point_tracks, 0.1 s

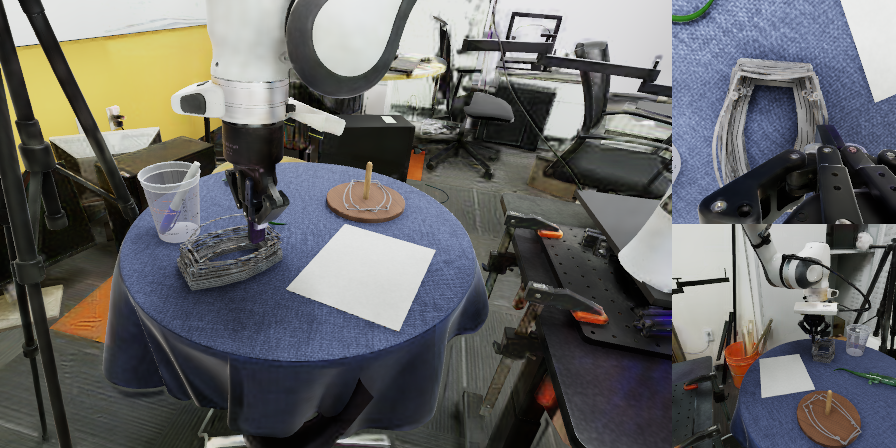R -113 13 563, -7 86 51, 64 43 -64, 2. Camera 378, 6 -85 -52
0: (253.9, 153.8, 0.502)
1: (253.1, 230.1, 0.570)
2: (260.8, 236.9, 0.556)

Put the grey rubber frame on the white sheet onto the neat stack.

0: (252.4, 159.8, 0.504)
1: (253.3, 235.4, 0.572)
2: (260.4, 241.7, 0.560)
